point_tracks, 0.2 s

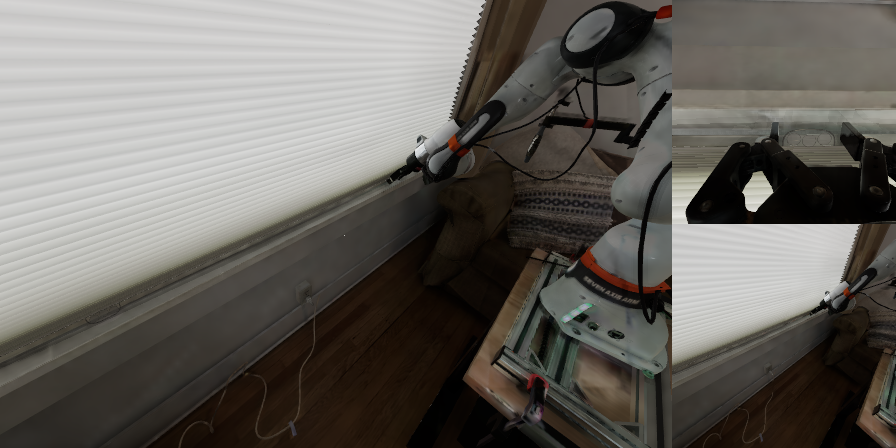R 254 -194 1062, -46 37 81, -71 38 -59, 68. Camera 813, 6 -80 -60
0: (413.8, 164.1, 0.966)
1: (399.7, 177.0, 1.088)
2: (388.1, 182.5, 1.037)

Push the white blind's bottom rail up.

0: (413.5, 164.6, 0.968)
1: (397.1, 178.7, 1.079)
2: (390.8, 181.7, 1.052)
